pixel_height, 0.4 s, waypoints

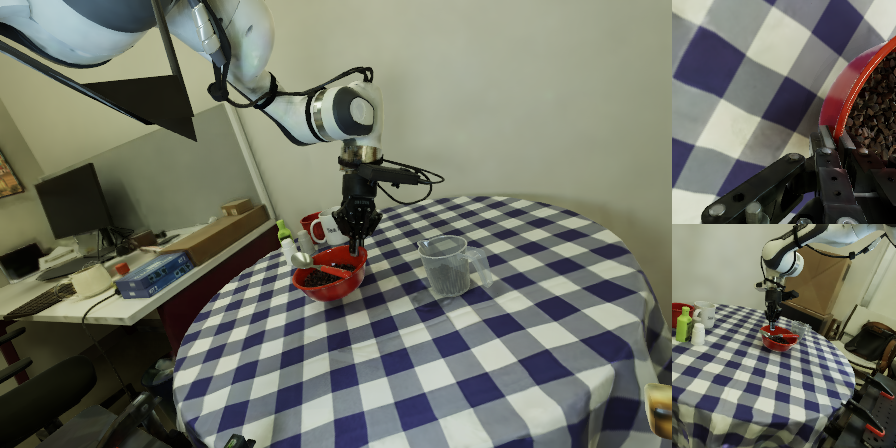R -40 271 655, -33 90 -27, -71 -43 -56, 7. Camera 343, -9 29 95, 95 30 0

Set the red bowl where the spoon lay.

R341285093498500503493
